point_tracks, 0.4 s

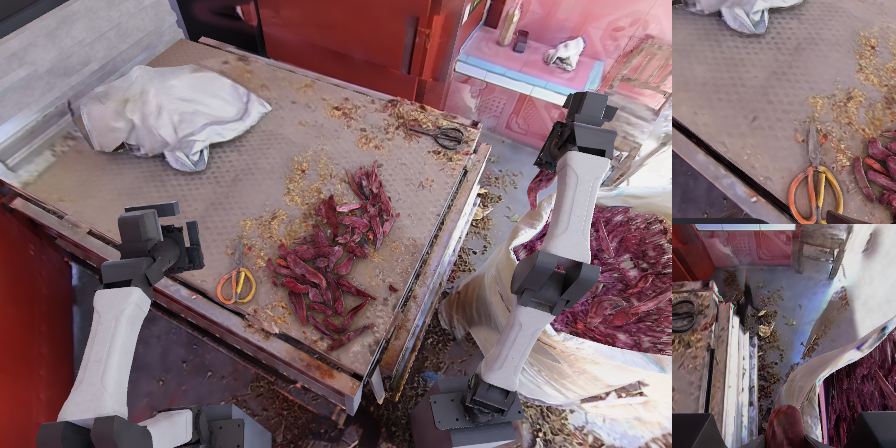R 495 -124 906, 38 -10 92, 85 43 -30, 31. L -338 79 874, -5 -20 98, 99 -11 3, 73. Camera 971, -3 -57 -82
0: (557.4, 168.4, 0.796)
1: (538.8, 166.0, 0.914)
2: (561.1, 174.5, 0.899)
10: (163.8, 277.3, 0.756)
11: (205.2, 257.1, 0.875)
12: (163.5, 261.8, 0.873)

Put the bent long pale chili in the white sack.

0: (623.2, 173.2, 0.775)
1: (613.3, 160.1, 0.877)
2: (635.2, 171.3, 0.859)
10: (163.8, 277.3, 0.756)
11: (205.2, 257.1, 0.875)
12: (163.5, 261.9, 0.873)
